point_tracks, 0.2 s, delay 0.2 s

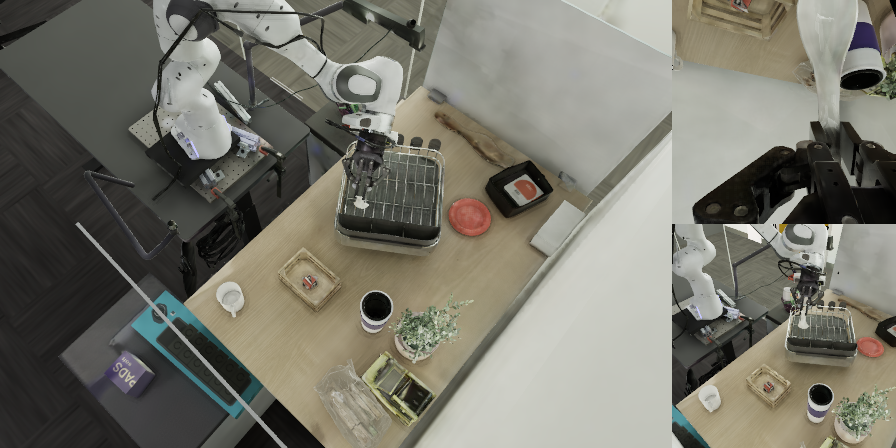R 64 -78 1335, -20 95 22, 96 24 -14, 17. Camera 1687, 1 -45 -90
0: (370.1, 149.8, 1.309)
1: (353.5, 193.0, 1.338)
2: (367.0, 196.1, 1.333)

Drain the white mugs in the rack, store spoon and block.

0: (400.4, 158.5, 1.376)
1: (391.4, 200.7, 1.357)
2: (398.8, 201.7, 1.356)
